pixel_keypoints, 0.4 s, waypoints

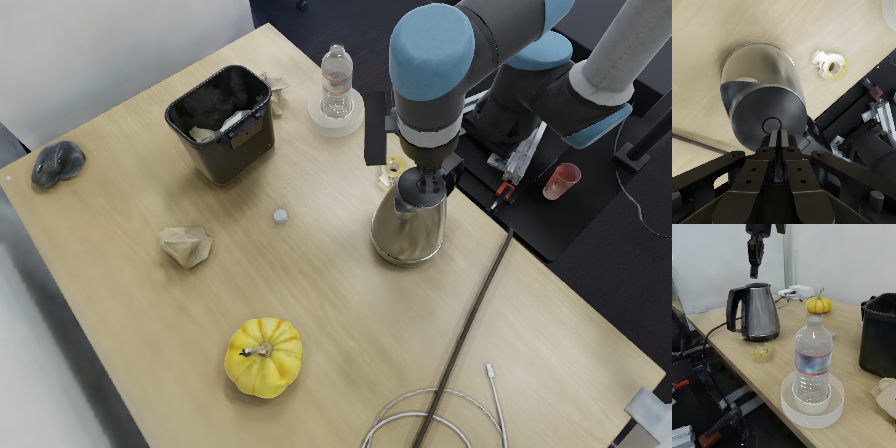R 142 -81 662, 20 28 94, 4 -96 28, 1. Camera 780, 0 -45 -89

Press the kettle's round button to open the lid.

R595365498594429500594414498
